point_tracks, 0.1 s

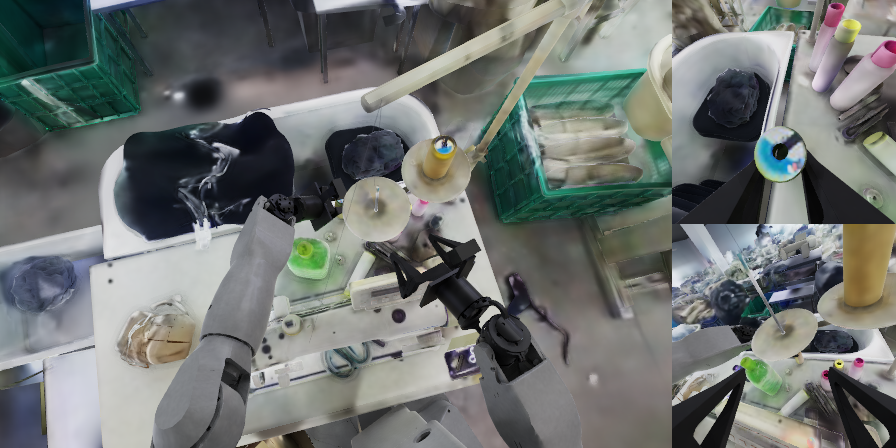R 144 46 716, -53 -65 54, 84 -35 41, 89. L 10 -51 1010, 69 -11 72, 39 89 -23, 34. Camera 1041, 0 -26 -97
0: (461.1, 298.6, 0.651)
1: (391.2, 260.7, 0.694)
2: (436.6, 238.3, 0.739)
10: (305.4, 208.4, 0.924)
11: (344.1, 213.7, 1.004)
12: (335.8, 195.1, 1.016)

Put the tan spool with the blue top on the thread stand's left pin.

0: (460.2, 299.7, 0.653)
1: (390.5, 261.8, 0.695)
2: (435.9, 239.4, 0.740)
10: (302.5, 204.3, 0.899)
11: (341.9, 208.9, 0.979)
12: (334.6, 192.4, 0.990)
